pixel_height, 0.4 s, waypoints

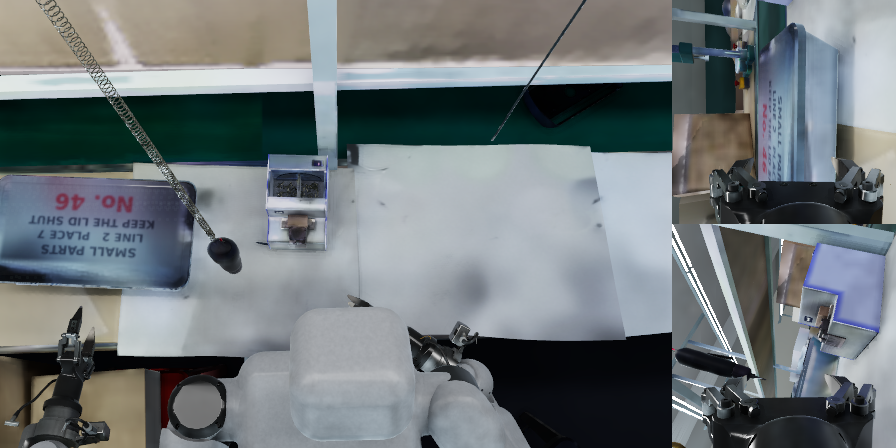R 30 1534 216, -82 -18 54, -1 95 30, 87. L -493 1513 174, 5 36 93, 0 93 -36, 87. Camera 1654, 0 97 24, 100 0 0

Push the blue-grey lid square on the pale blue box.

done
